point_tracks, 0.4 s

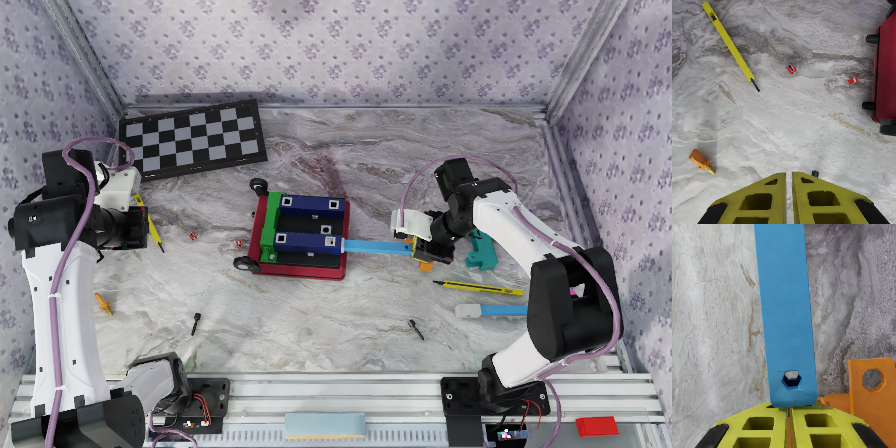R 167 56 971, -40 43 81, 14 -85 51, 0. L -341 10 801, 0 4 100, 100 -2 1, 0. Camera 953, 0 -50 -86
0: (451.8, 226.9, 0.873)
1: (416.9, 255.6, 0.966)
2: (417.4, 247.1, 0.976)
10: (100.8, 227.6, 0.681)
11: (141.5, 230.0, 0.801)
12: (129.7, 230.3, 0.801)

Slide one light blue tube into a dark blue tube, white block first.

0: (442.0, 225.3, 0.877)
1: (408.3, 254.4, 0.970)
2: (408.9, 245.9, 0.980)
10: (100.8, 227.7, 0.681)
11: (141.6, 230.2, 0.801)
12: (129.9, 230.4, 0.801)
